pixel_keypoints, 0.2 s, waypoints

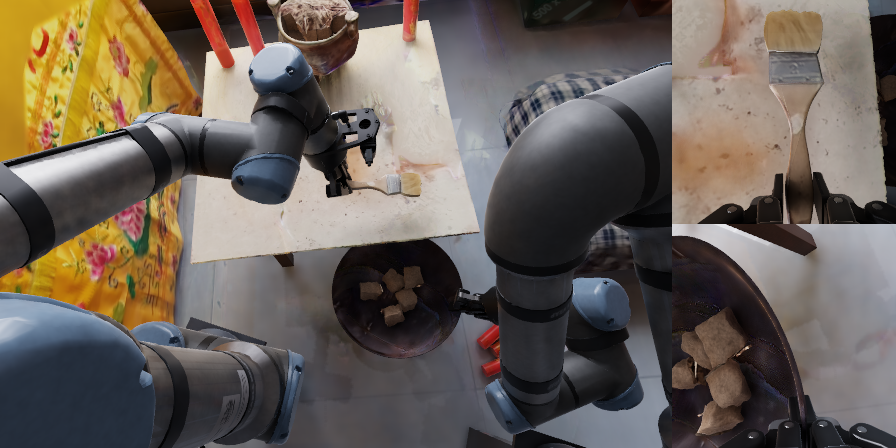R 256 178 827, -43 21 88, 84 43 32, 6. L 20 -79 755, 30 37 88, 2 92 -40, 25. Camera 740, -10 -39 -91

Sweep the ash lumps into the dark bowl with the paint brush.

R659623593615625582622629579 L488399522511453523510440510
